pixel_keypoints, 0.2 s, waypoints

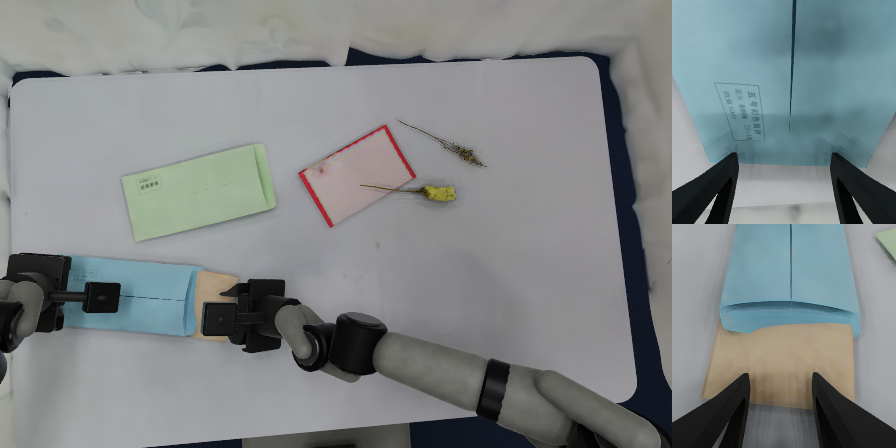R -171 131 699, -81 0 59, 6 -99 9, 40. L -432 100 692, -24 7 97, -8 99 -9, 59. Camera 742, 6 -9 -99

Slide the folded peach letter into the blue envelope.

R460638526393649500396598499 L190608505221635504227563504
